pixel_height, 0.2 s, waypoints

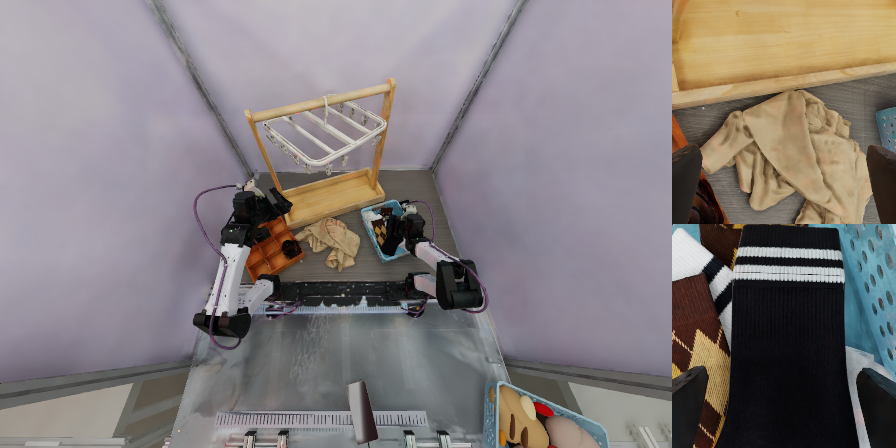R 271 884 493, -11 57 82, 99 13 4, 82. L -243 652 459, 17 49 86, 87 -48 10, 88. Camera 950, -3 86 50, 100 3 0

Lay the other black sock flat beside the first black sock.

R395226060504503499499 L280207298500500500500
